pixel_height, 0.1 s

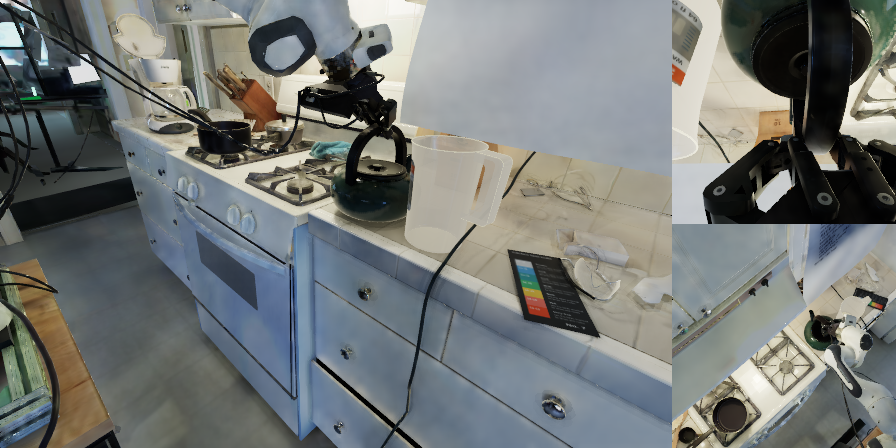R 106 158 737, 48 78 40, -64 0 77, 27. Camera 354, 1 47 88, 100 -2 0

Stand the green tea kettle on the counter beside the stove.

R381132193502498498473
